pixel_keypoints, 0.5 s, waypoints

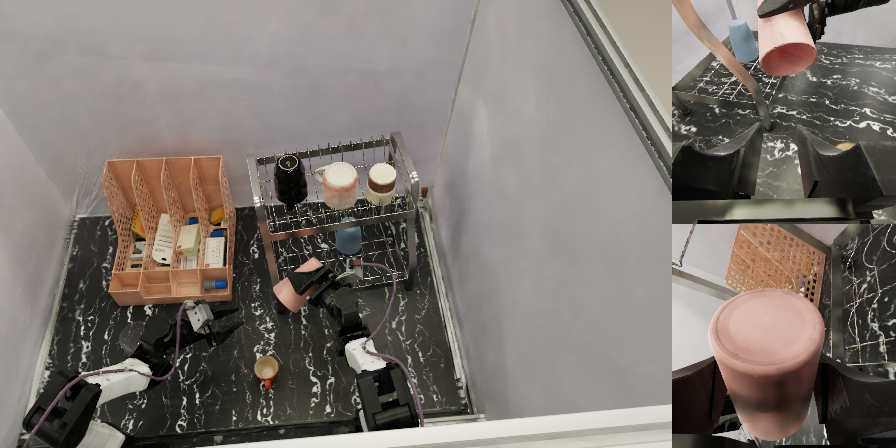R -91 138 1381, -53 -65 54, 43 35 83, 76. L -248 230 1342, 88 -39 28, 48 78 -41, 33. Camera 1419, 0 -57 -82

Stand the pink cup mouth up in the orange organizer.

R473647479446590497451605471 L355665498402641479392611480
